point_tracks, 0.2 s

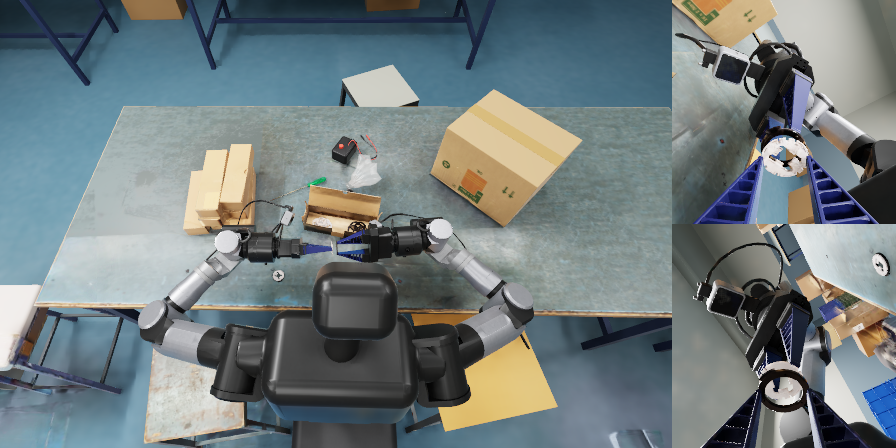R 14 70 1016, -100 5 0, 4 86 52, 37. L -21 70 1013, 100 -4 1, 1 1 -100, 36. Camera 1112, -2 -49 -87
0: (381.8, 245.9, 1.015)
1: (340.3, 239.7, 1.001)
2: (341.0, 255.7, 1.030)
10: (287.5, 249.9, 1.012)
11: (328.7, 248.9, 0.985)
12: (328.9, 247.3, 1.041)

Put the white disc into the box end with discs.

0: (382.8, 246.0, 1.015)
1: (341.4, 241.3, 1.003)
2: (341.9, 254.3, 1.027)
10: (286.5, 250.3, 1.011)
11: (327.6, 249.0, 0.988)
12: (327.9, 247.6, 1.038)
